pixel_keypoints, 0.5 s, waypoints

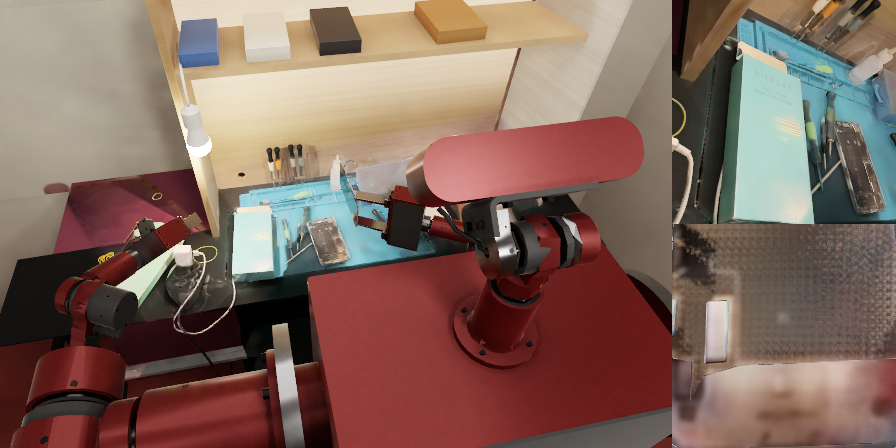R 58 -35 1117, -95 -23 21, 1 66 75, 77. L -327 14 998, 27 -34 90, 79 -46 -41, 92. Camera 962, 0 -68 -74

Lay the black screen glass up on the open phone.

R573501494527455490520493478 L308527500363475495331515501
